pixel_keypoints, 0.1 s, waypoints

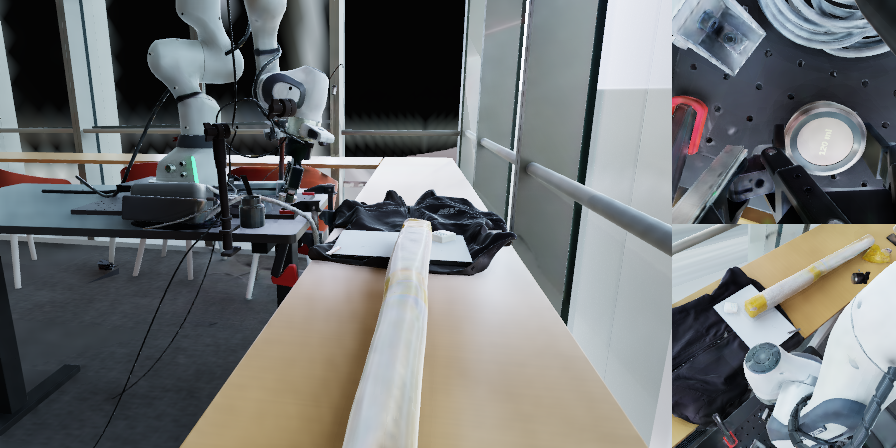R -132 -72 1287, -24 95 19, -17 -23 96, 55. Camera 325, 0 -97 -24

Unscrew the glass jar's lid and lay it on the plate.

R464400504456466515454461496
